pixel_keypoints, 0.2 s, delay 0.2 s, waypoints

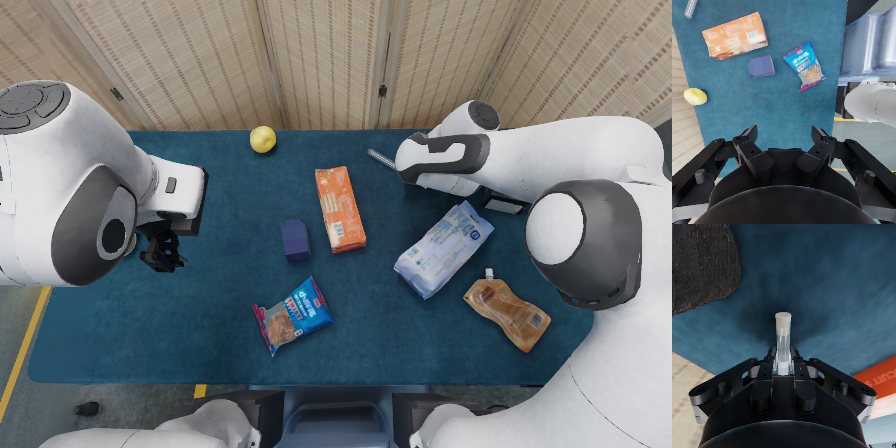R 203 -142 977, -23 20 95, -60 74 -30, 18. L -254 20 597, 1 36 93, -3 93 -36, 85. Camera 875, -2 -39 -92

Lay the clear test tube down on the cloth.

R594399501579412505566437496
